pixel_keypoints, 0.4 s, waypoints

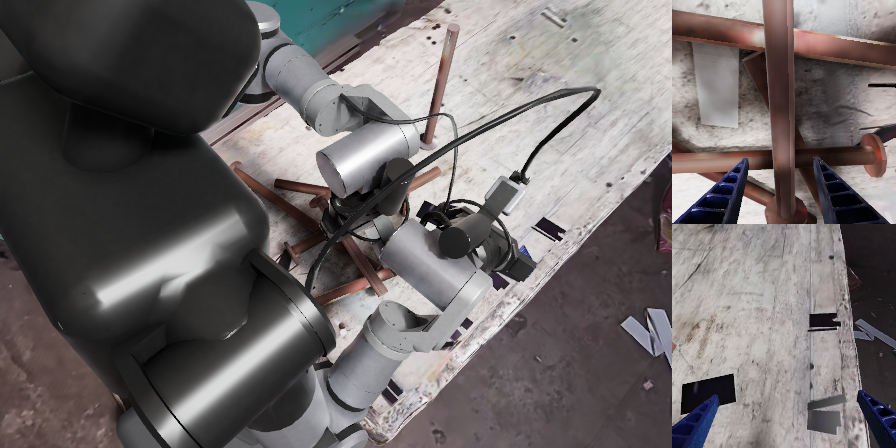R 265 9 779, 54 -23 81, 75 57 -34, 103. L 27 15 838, -4 42 91, -85 46 -25, 51. Camera 824, -1 -50 -86

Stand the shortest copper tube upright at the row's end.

L518486557498539551527515548
